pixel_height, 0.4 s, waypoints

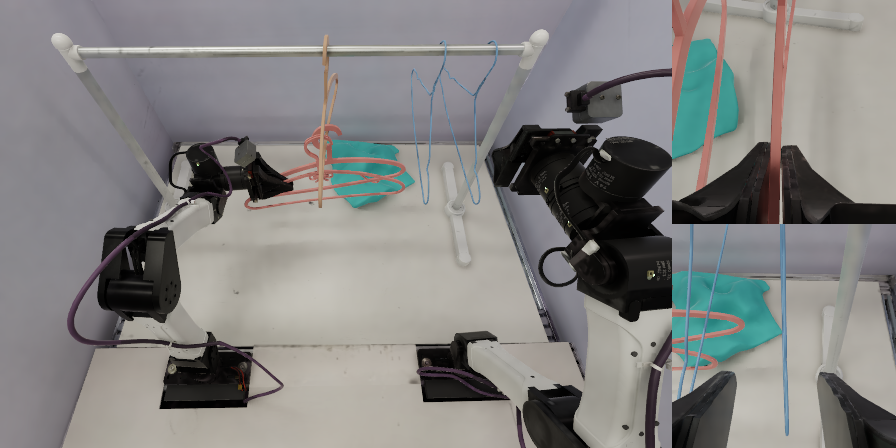R 296 376 365, -3 18 98, 100 0 3, 43. L -108 617 487, 99 1 12, 12 -2 -99, 4. Camera 851, 1 86 52, 100 -2 0

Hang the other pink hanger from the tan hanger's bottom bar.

R516153477500501500501 L292189209501495500496
